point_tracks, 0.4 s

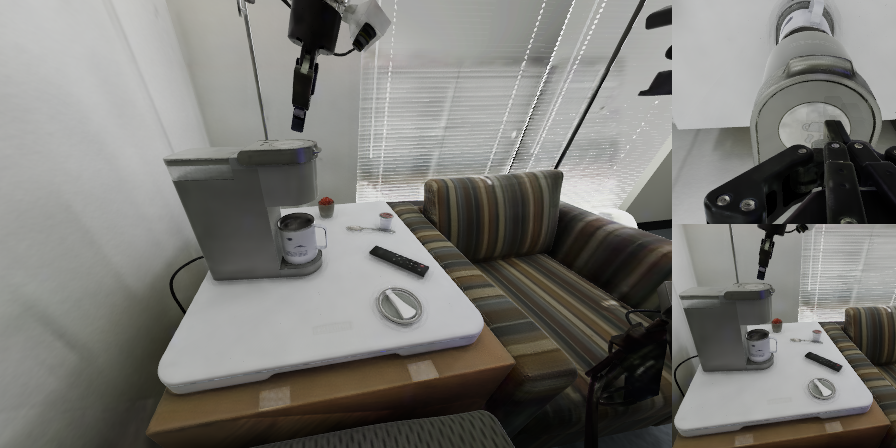R -70 -184 391, -26 83 49, 6 52 -85, 0. Camera 375, -2 -86 -50
0: (311.7, 43.4, 0.333)
1: (298.7, 123.9, 0.400)
2: (297.6, 125.2, 0.382)

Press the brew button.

0: (291.6, 51.6, 0.344)
1: (284.0, 129.1, 0.411)
2: (282.1, 130.4, 0.393)
